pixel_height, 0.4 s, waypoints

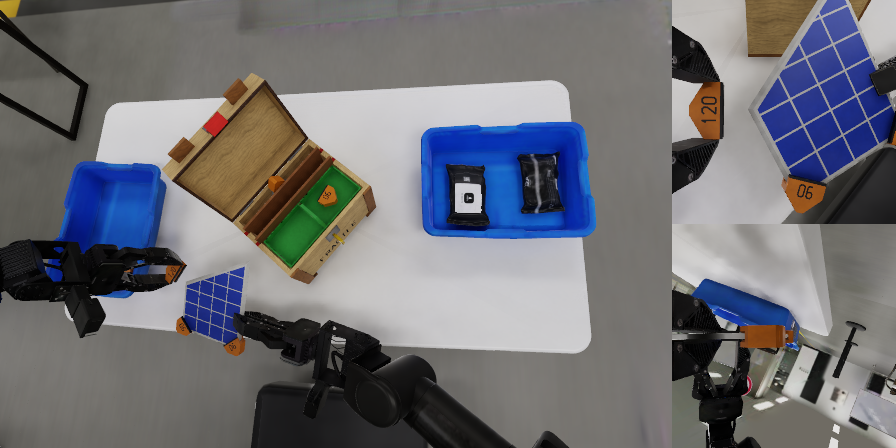R -316 735 2, -95 11 29, -22 -91 -36, 5. L -472 730 102, 45 89 10, -65 40 -64, 49. Camera 855, -17 96 24, 99 17 0

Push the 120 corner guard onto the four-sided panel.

R240320118499499499495 L171271127501502500458
